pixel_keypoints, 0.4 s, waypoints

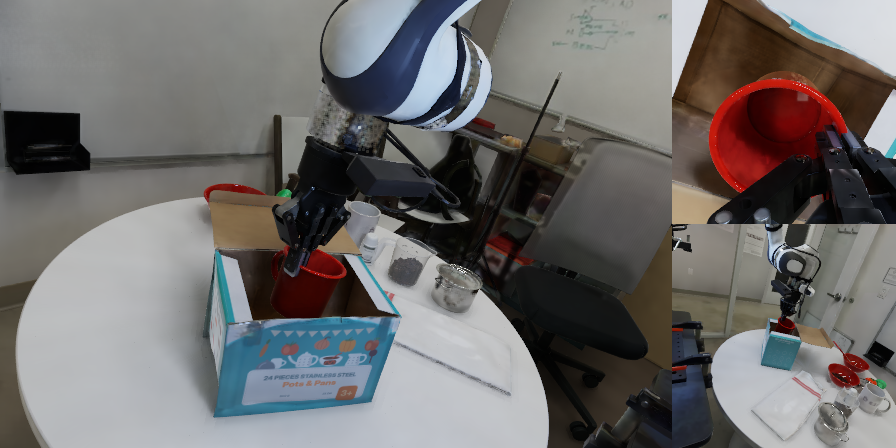R -53 53 564, -34 89 30, -62 3 -78, 5. Camera 499, 25 -87 -42

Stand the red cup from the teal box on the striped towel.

R546330459515469461505469467
